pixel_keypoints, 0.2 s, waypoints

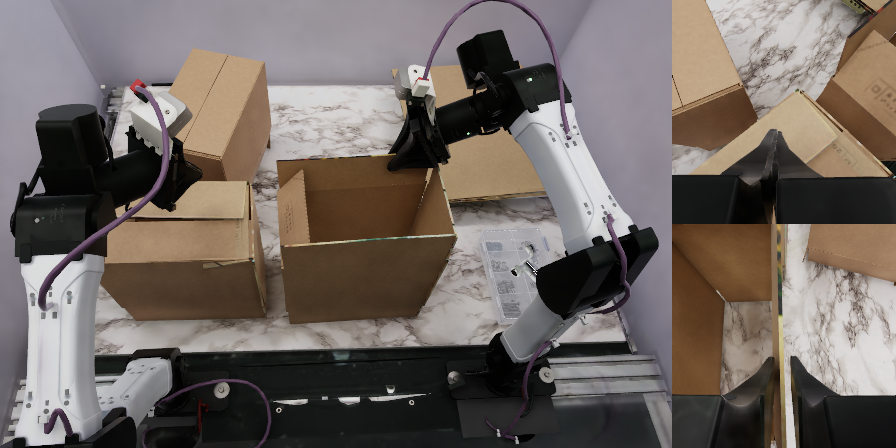R 94 -106 779, -90 27 35, -6 -86 51, 13. L -211 -78 717, 54 -40 74, 79 54 -28, 0. Camera 933, 4 -50 -86

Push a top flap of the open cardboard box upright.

R633362491560413484558385488 L288465500362427500354416500
